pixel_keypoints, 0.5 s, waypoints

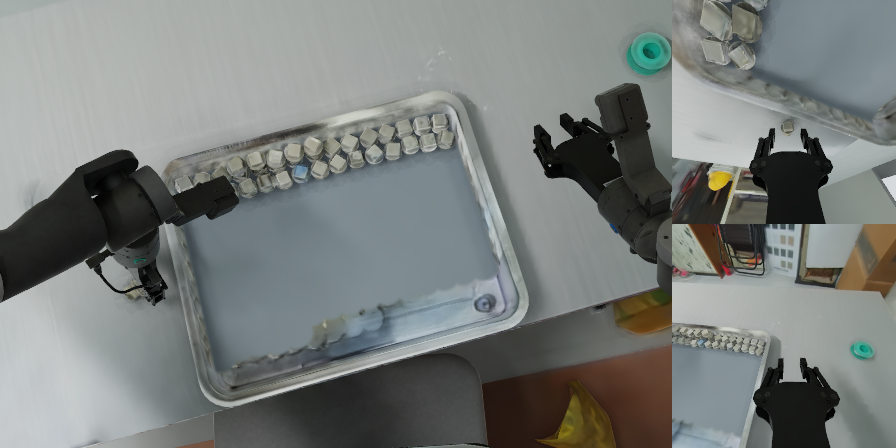R 270 -118 1035, -33 -60 73, 92 -39 9, 29. L -257 71 1104, -17 33 93, 59 79 -17, 46. Camera 1134, 0 -22 -98

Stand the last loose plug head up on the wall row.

R771440500701368500732348500 L308545524325612522299558521
